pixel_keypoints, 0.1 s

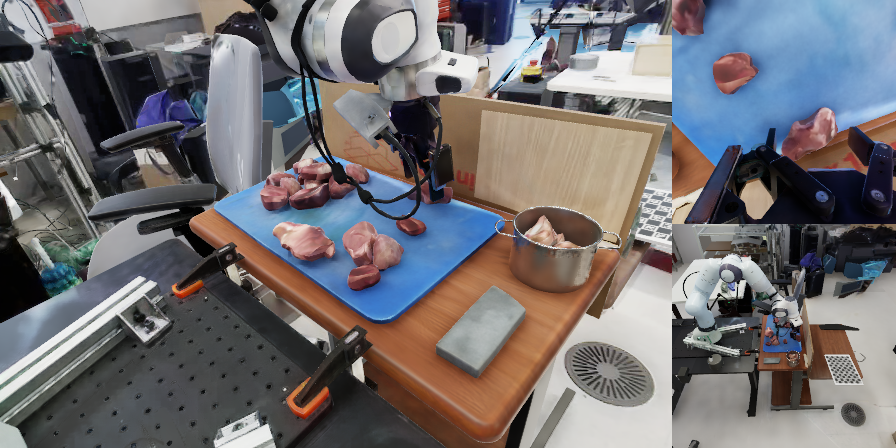R 145 -62 665, 23 75 62, -35 -53 77, 79. Camera 358, -11 -84 -54

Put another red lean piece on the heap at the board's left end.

R582353513606472509573429513
